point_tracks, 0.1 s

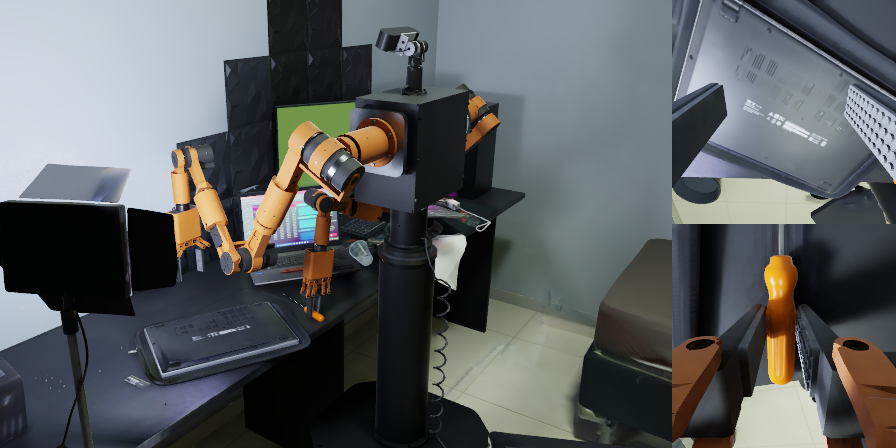R -66 256 1871, -11 96 26, 79 -7 61, 19. L -399 141 1731, 2 95 32, 58 -27 77, 73. Camera 897, 0 -94 -34
0: (317.7, 272.5, 1.840)
1: (308.1, 311.8, 1.858)
2: (318.9, 309.7, 1.883)
10: (185.5, 234.3, 1.692)
11: (202.3, 270.1, 1.767)
12: (176.7, 281.5, 1.695)

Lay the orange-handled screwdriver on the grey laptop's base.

0: (318.8, 263.2, 1.834)
1: (310.1, 302.5, 1.855)
2: (318.9, 300.8, 1.875)
10: (185.5, 234.3, 1.692)
11: (202.3, 270.1, 1.766)
12: (176.7, 281.6, 1.695)
